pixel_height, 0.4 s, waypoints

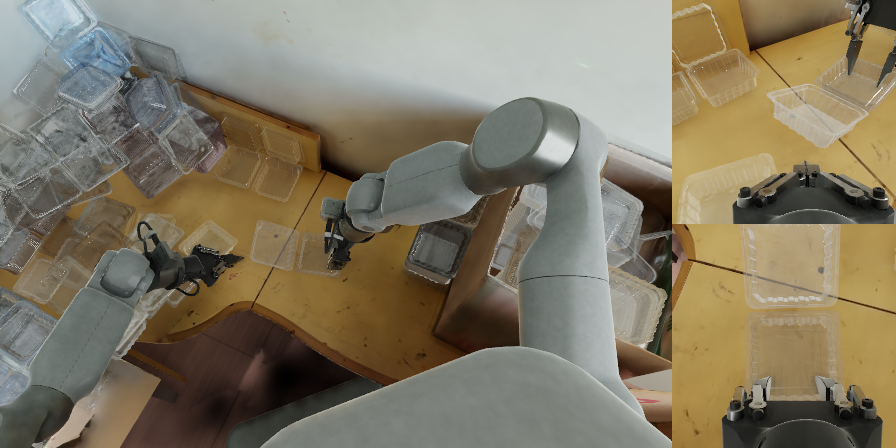R -11 1066 425, -25 97 3, 14 1 99, 53. L -217 1053 414, 61 67 41, 56 0 -83, 0. Camera 1080, 0 90 43, 100 0 0

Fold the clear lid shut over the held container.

R331258012500500500501 L257252036500500500500
